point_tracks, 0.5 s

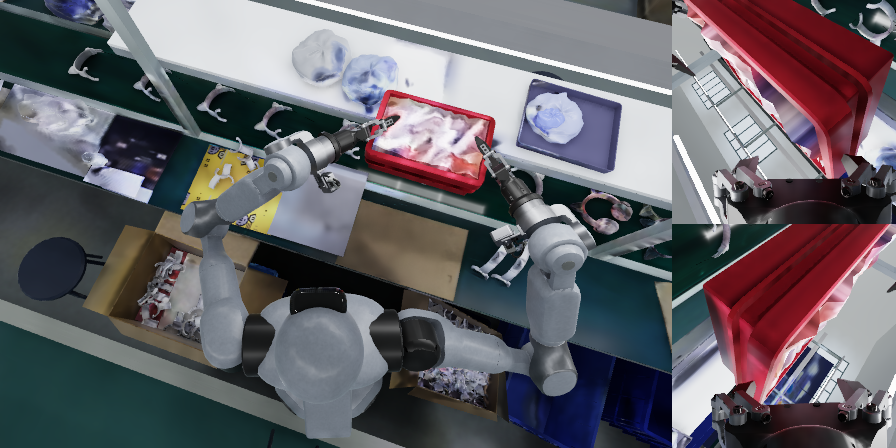R 349 -185 830, -28 -80 53, -61 -28 -75, 90. L 124 -255 857, 77 -47 44, -52 -6 85, 90. Camera 1312, 1 -32 -95
0: (509.5, 184.0, 0.767)
1: (488.6, 156.5, 0.871)
2: (475.1, 136.1, 0.789)
10: (349.6, 138.1, 0.804)
11: (372.6, 124.6, 0.903)
12: (401.4, 116.2, 0.810)

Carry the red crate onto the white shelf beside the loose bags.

0: (513.8, 160.7, 0.784)
1: (490.9, 135.8, 0.886)
2: (478.5, 115.5, 0.806)
10: (368.7, 120.9, 0.816)
11: (391.4, 109.9, 0.913)
12: (420.9, 100.7, 0.818)
